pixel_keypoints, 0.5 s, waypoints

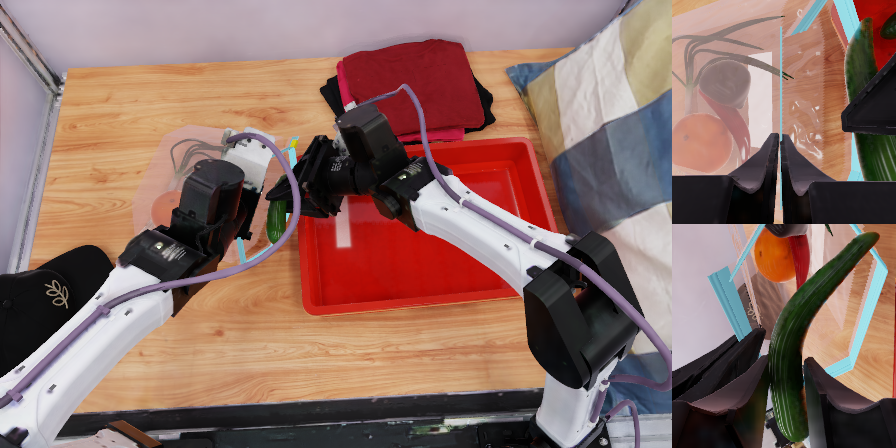R -85 -41 789, -80 -3 60, 51 51 70, 24. L -148 -39 782, 12 -49 86, 93 35 8, 1. Camera 866, 0 -40 -92

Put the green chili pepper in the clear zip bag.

R488459530422445528436464524 L379523500409465500398460500
